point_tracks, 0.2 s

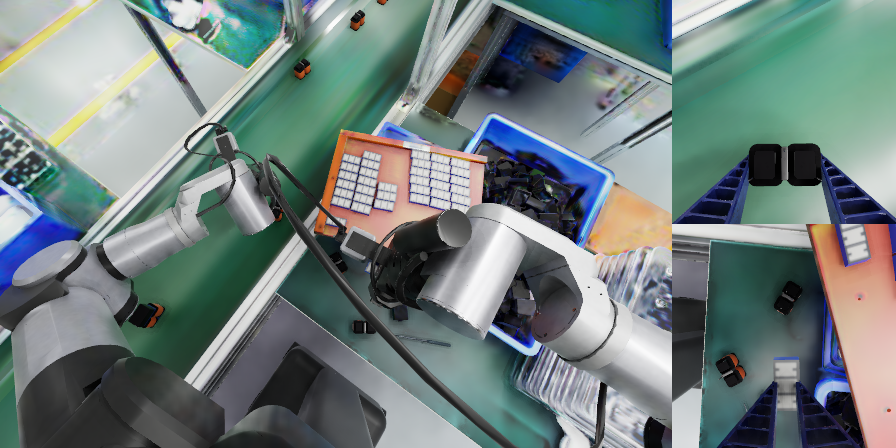R 81 90 560, -27 15 95, 47 -84 27, 17. L -231 -127 761, -26 -33 91, 92 -38 12, 55. Camera 756, 0 -30 -95
0: (410.1, 271.3, 0.445)
1: (374.1, 279.7, 0.555)
2: (382.4, 262.8, 0.564)
10: (246.3, 184.6, 0.652)
11: (260.9, 169.9, 0.766)
12: (233.5, 180.3, 0.756)

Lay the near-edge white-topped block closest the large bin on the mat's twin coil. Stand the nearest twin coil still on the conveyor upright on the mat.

0: (407.6, 301.7, 0.463)
1: (374.5, 307.5, 0.571)
2: (378.0, 292.2, 0.580)
10: (249.4, 207.3, 0.624)
11: (268.7, 190.0, 0.736)
12: (243.8, 194.6, 0.732)
